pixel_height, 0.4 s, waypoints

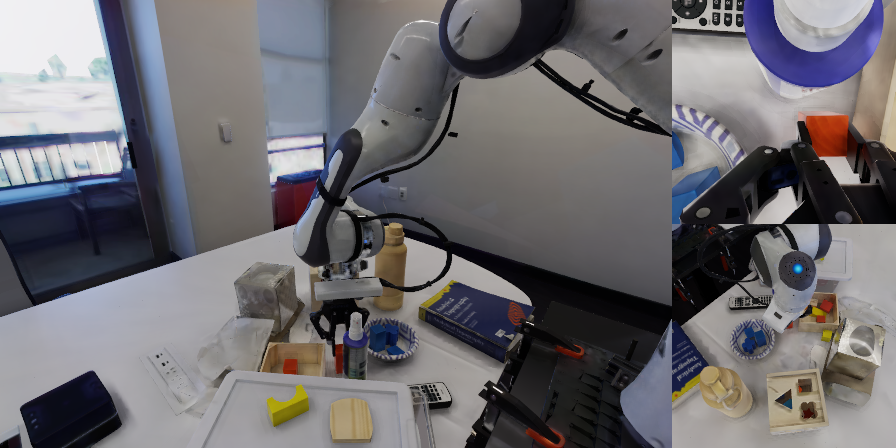R 6 530 589, 4 95 -30, -99 -1 -14, 29. Camera 590, 0 36 93, 100 1 0

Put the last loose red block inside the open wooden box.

R325316159500508500471
